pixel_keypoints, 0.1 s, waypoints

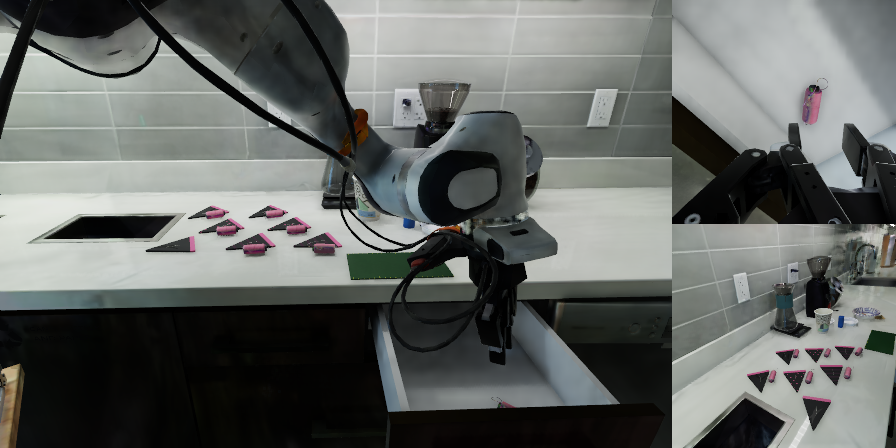R 251 189 548, 16 96 25, 59 -30 75, 37. Camera 351, 0 -93 -38

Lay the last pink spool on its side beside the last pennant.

R673615516671735520680705511
